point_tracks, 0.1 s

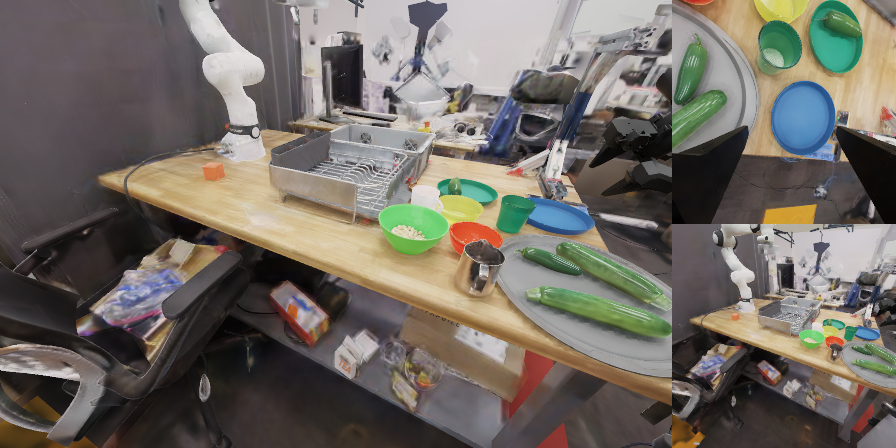R 582 -102 575, -20 53 82, 25 -79 57, 86. Camera 390, 1 -84 -54
0: (670.9, 132.6, 0.476)
1: (610.5, 194.9, 0.545)
2: (594.8, 161.5, 0.605)

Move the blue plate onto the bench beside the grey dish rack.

0: (666.8, 149.4, 0.502)
1: (613.6, 208.7, 0.567)
2: (590.9, 174.5, 0.629)
